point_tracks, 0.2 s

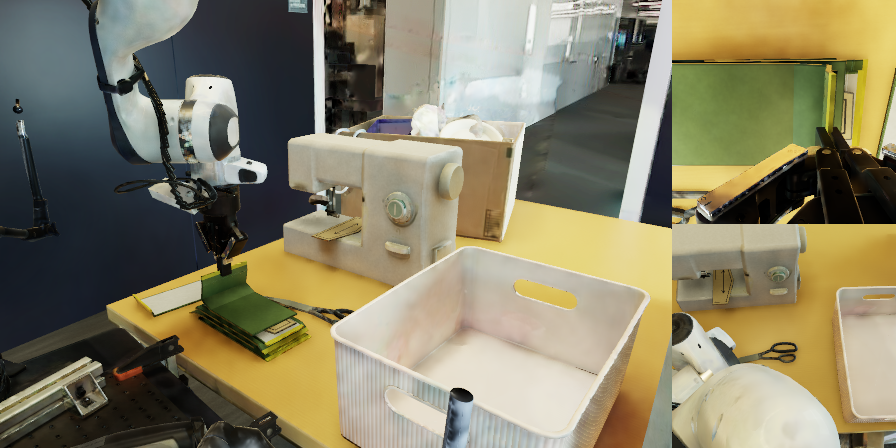R -210 84 950, 0 94 33, -73 -22 65, 4. Camera 493, 0 -94 -33
0: (219.4, 207.5, 0.911)
1: (228.0, 270.2, 0.943)
2: (220.7, 266.6, 0.958)

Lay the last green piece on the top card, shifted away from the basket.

0: (217.2, 204.1, 0.910)
1: (232.3, 269.9, 0.929)
2: (212.4, 260.6, 0.970)
